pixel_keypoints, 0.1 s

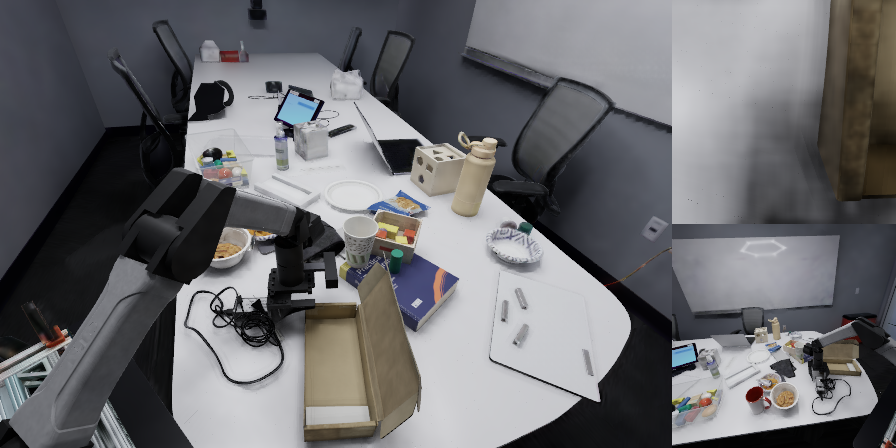R -142 193 762, -2 83 56, 9 56 -82, 73. Camera 632, 4 -80 -59

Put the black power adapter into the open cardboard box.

R434564495440599497438646497
